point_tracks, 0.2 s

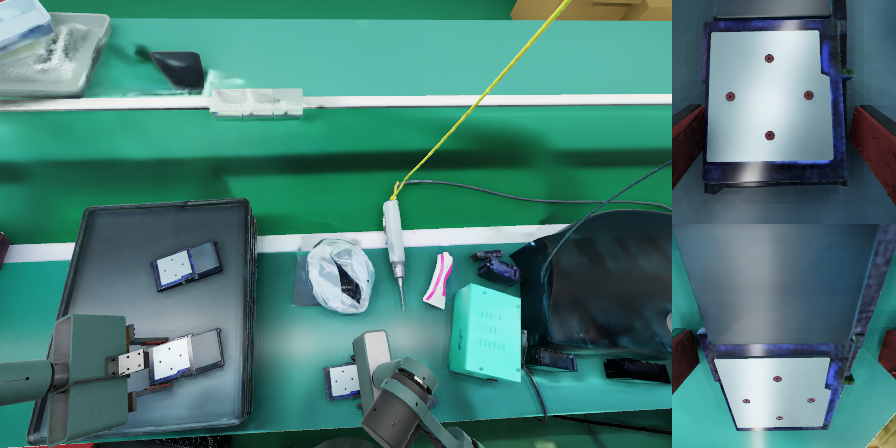R 47 316 674, -21 43 88, 13 90 -42, 82. L -290 231 551, 45 25 86, 27 88 -40, 65. Camera 759, 4 -42 -91
0: (378.4, 379.1, 0.569)
1: (355.6, 354.0, 0.696)
2: (363.6, 409.3, 0.653)
10: (79.6, 374.3, 0.448)
11: (162.0, 392.0, 0.534)
12: (158.6, 338.2, 0.568)

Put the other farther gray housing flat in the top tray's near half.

0: (378.2, 379.0, 0.572)
1: (357.1, 364.7, 0.689)
2: (362.1, 397.6, 0.664)
10: (80.3, 374.3, 0.449)
11: (162.8, 399.2, 0.531)
12: (158.5, 332.2, 0.573)
